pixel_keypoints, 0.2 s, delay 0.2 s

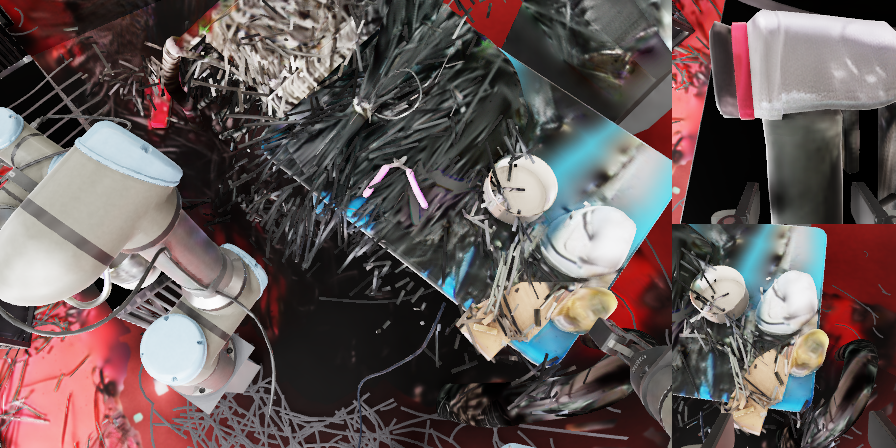R 417 164 765, 24 -13 96, 86 49 -15, 87. L -579 -65 1240, 0 31 95, 58 -77 25, 63. Camera 1697, 0 -31 -95

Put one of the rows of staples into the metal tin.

L201405439244417446216464443
